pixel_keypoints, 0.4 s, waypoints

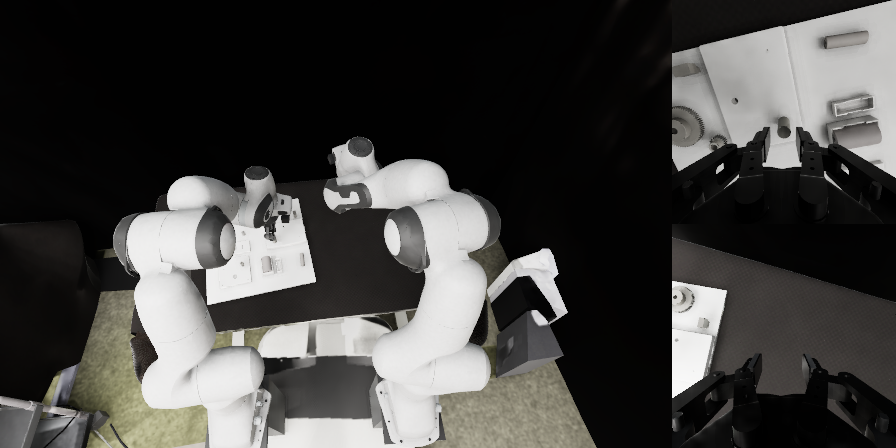R 26 -126 1295, -12 26 96, 92 -33 21, 44. L -233 33 1318, -1 56 83, 1 83 -56, 29. Camera 1194, -1 -55 -83

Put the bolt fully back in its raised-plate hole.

R512429500498453499516443501 L414497461419536461421515467
